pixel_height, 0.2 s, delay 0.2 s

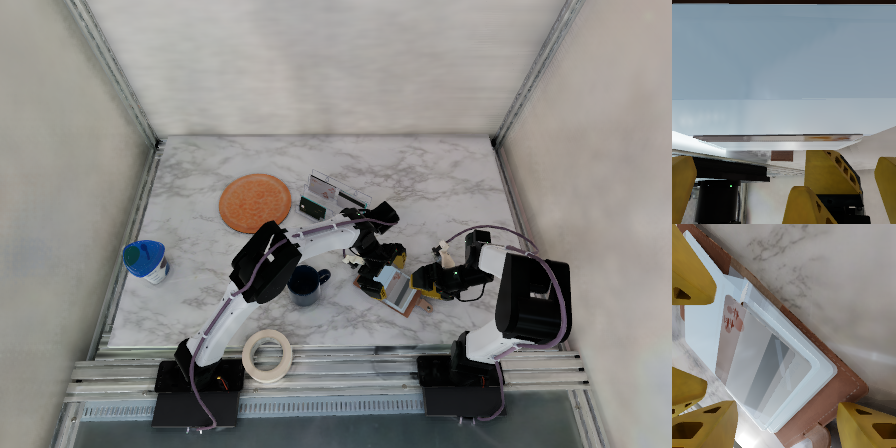R 239 942 371, -66 75 6, 74 67 -6, 49. L 170 935 390, 53 79 -32, 53 -1 85, 91. Camera 970, 2 86 51, 100 -2 0

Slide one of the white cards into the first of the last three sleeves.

R419289027499499498501 L391282026499500502500
